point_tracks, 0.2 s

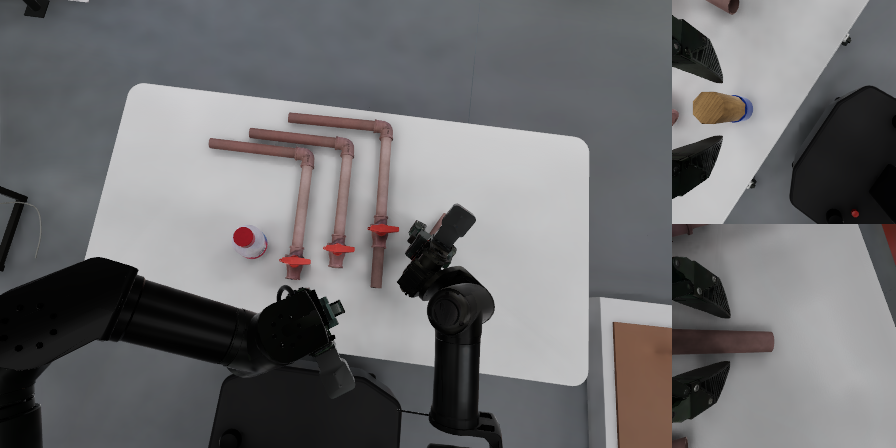R 234 25 964, 31 -25 92, 80 59 -11, 50. L -41 200 865, 0 21 98, -91 42 -9, 60. Camera 964, 0 -21 -98
0: (429.4, 249.8, 0.853)
1: (422.1, 225.7, 0.967)
2: (446.4, 243.1, 0.960)
10: (313.6, 319.2, 0.747)
11: (299.5, 326.0, 0.861)
12: (333.7, 309.7, 0.868)

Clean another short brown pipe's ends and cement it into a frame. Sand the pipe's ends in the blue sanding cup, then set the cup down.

0: (430.4, 250.0, 0.856)
1: (423.3, 225.8, 0.970)
2: (448.2, 243.4, 0.962)
10: (313.6, 318.2, 0.755)
11: (299.5, 325.2, 0.869)
12: (333.6, 308.9, 0.876)
